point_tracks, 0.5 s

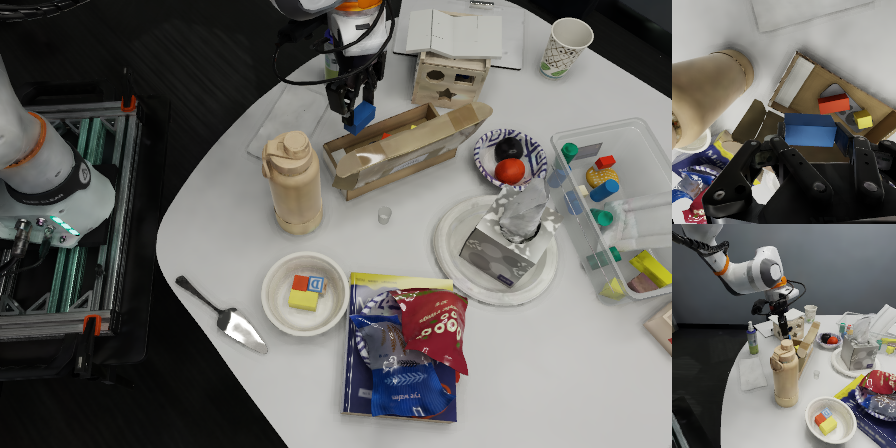R 39 -204 903, 5 60 80, 60 -65 46, 58. Camera 909, 0 -43 -90
0: (356.8, 52.7, 0.808)
1: (344.7, 123.0, 0.886)
2: (370.1, 99.0, 0.921)

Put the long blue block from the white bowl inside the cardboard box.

0: (358.9, 79.6, 0.883)
1: (357.4, 140.8, 0.961)
2: (367.5, 121.9, 0.992)
